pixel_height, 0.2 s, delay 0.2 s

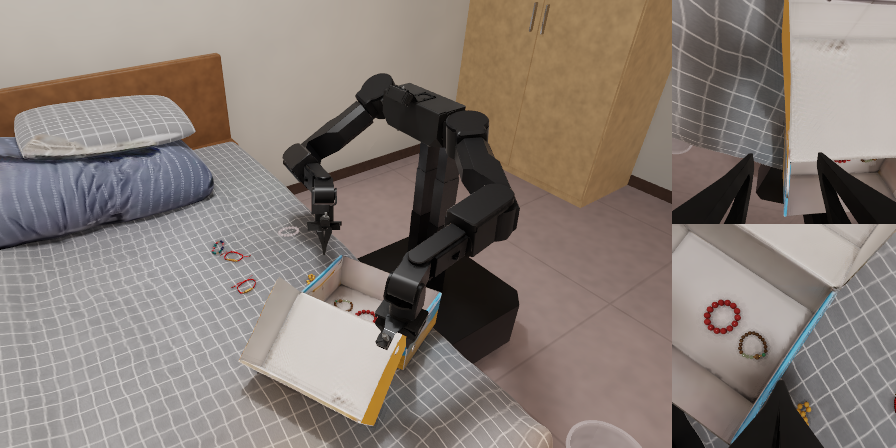R -36 909 1185, 0 84 -55, -100 -3 -4, 0. L 142 860 792, -1 100 7, -86 -5 50, 50. Camera 1097, 0 56 83, 100 0 0

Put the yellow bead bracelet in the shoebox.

R318250160514511497552 L398339237500500500501
